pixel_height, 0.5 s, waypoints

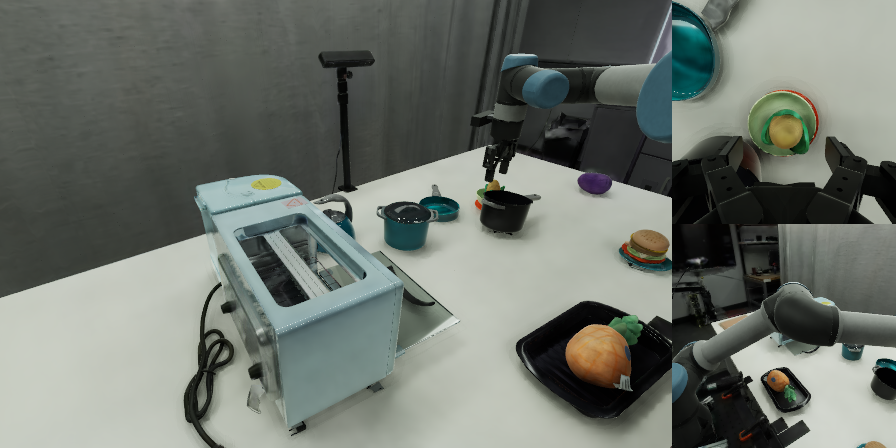R 440 402 940, 0 100 0, 74 0 67, 72. Camera 508, -1 51 86, 100 2 0

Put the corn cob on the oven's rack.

R494186068500494500499
